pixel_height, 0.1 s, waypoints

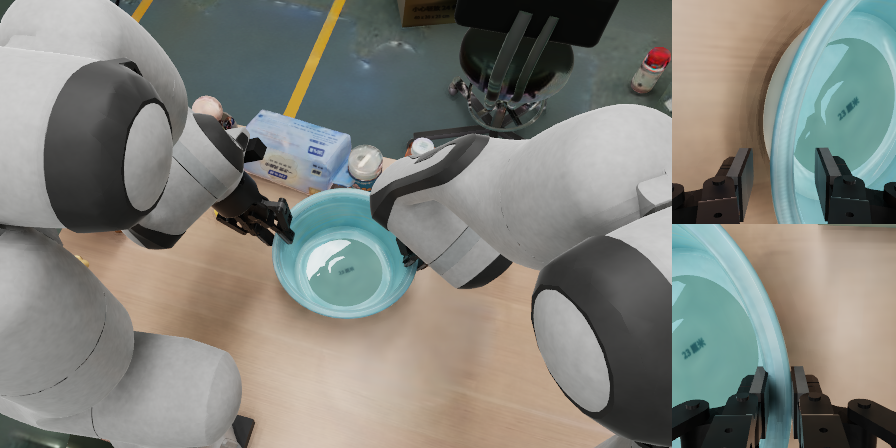R 132 875 452, -29 95 13, 93 32 -21, 12. L -101 874 499, 47 87 -11, 85 -49 -19, 34. Camera 968, 0 86 51, 100 0 0

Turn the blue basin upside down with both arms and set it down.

R416260093500500500488 L276234094501499499501
